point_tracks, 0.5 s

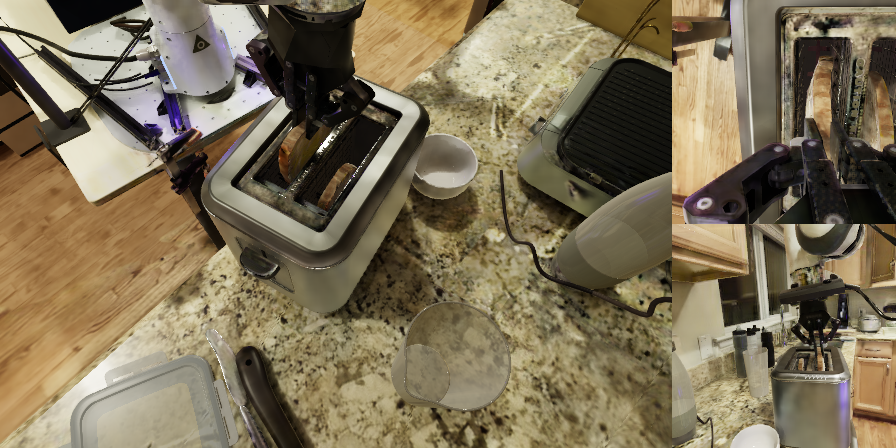R -33 -114 435, -11 40 91, 84 52 -13, 13. Camera 549, 0 -46 -89
0: (312.5, 31.5, 0.326)
1: (294.4, 115.6, 0.438)
2: (318.8, 129.9, 0.433)

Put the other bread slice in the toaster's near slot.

0: (312.7, 39.7, 0.331)
1: (292.5, 119.2, 0.443)
2: (321.2, 136.5, 0.438)
